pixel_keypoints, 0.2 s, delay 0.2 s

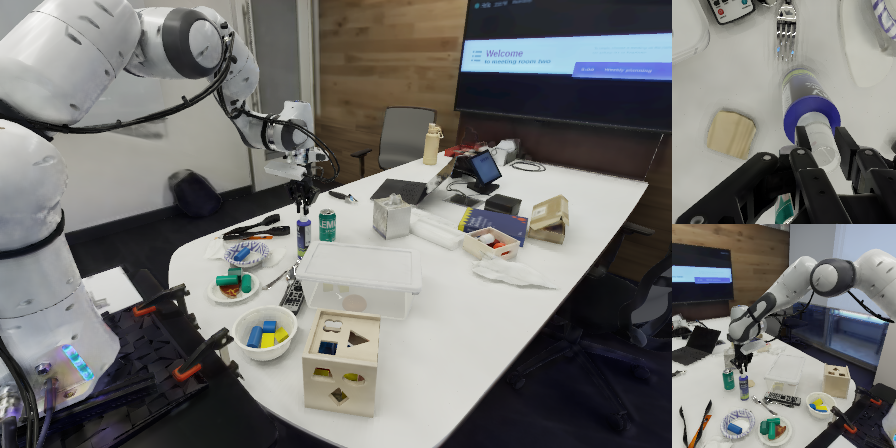R -111 -46 1138, 0 90 44, -83 -24 50, 25. Camera 638, 0 -90 -44

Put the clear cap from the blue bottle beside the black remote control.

R464415488468469494464467483
